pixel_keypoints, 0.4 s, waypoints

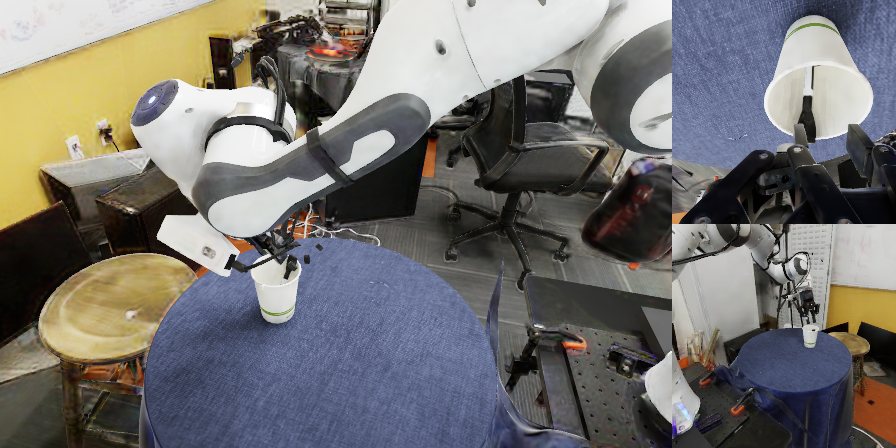R -110 49 759, 27 54 80, -80 -34 50, 36. Camera 631, 4 -81 -58

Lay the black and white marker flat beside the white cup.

R409479495453529512426546479
